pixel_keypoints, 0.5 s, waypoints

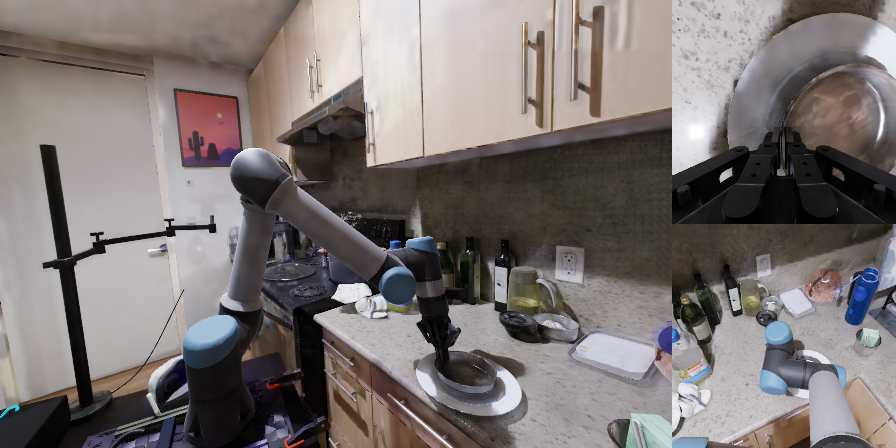R 274 336 694, 17 98 -8, 48 -15 -87, 3. Camera 468, -6 -99 -10

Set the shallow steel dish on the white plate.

R597629501603697497608700506
